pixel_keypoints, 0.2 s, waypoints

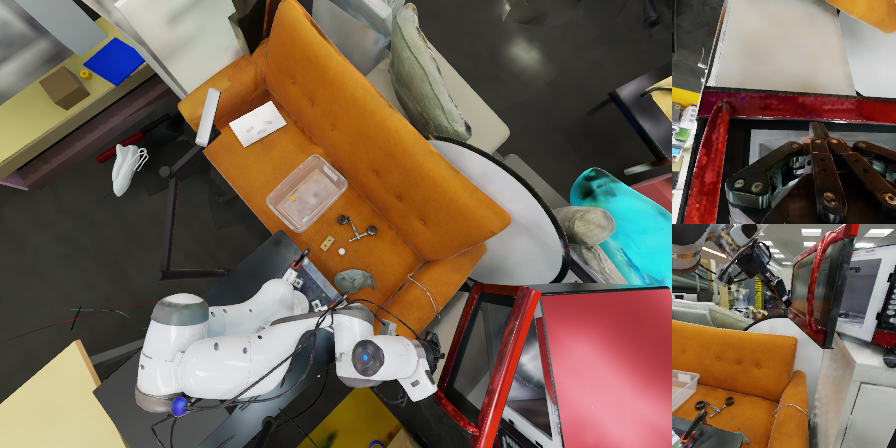R 294 373 783, 68 30 66, 26 -95 17, 0. Camera 1575, 0 -17 -99

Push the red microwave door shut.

R598711494616713495618698496
